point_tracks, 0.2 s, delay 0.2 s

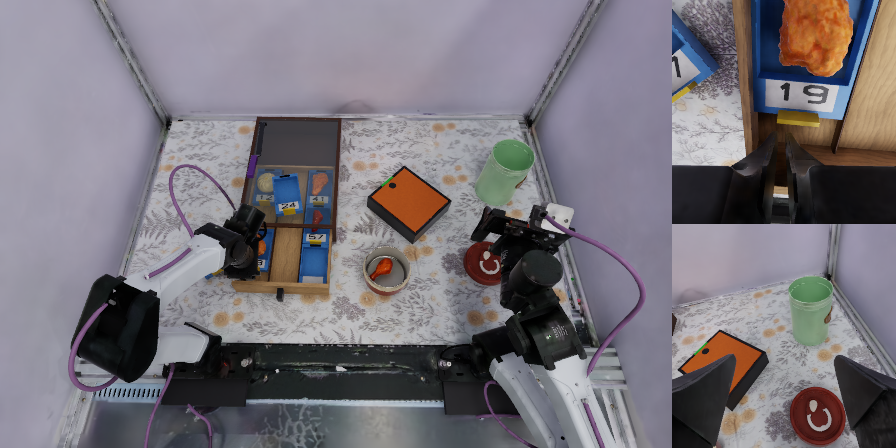R 335 -15 776, 23 -84 50, 97 25 -4, 87. L -217 125 991, -4 21 98, 100 1 4, 8. Camera 966, -2 -49 -87
0: (509.8, 272.5, 0.716)
1: (483.6, 209.6, 0.778)
2: (538.8, 223.3, 0.774)
10: (237.5, 270.0, 0.874)
11: (253.0, 275.1, 0.991)
12: (241.5, 275.0, 0.990)

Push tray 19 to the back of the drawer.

0: (509.8, 272.4, 0.716)
1: (483.6, 209.5, 0.778)
2: (538.7, 223.2, 0.773)
10: (239.7, 267.7, 0.876)
11: (257.7, 272.1, 0.993)
12: (246.6, 271.9, 0.994)
